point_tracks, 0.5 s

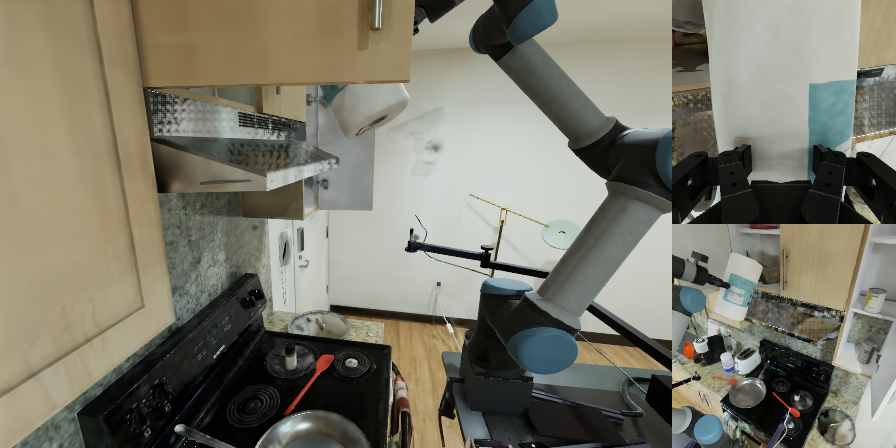R 75 -366 640, -79 39 47, 43 -21 88, 37. Camera 885, 0 -97 -25
0: (428.1, 0.7, 0.584)
1: (368.4, 39.0, 0.615)
2: (377.4, 47.4, 0.665)

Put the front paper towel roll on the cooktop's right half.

0: (428.5, 73.3, 0.618)
1: (400.2, 130.5, 0.681)
2: (406.3, 130.6, 0.693)
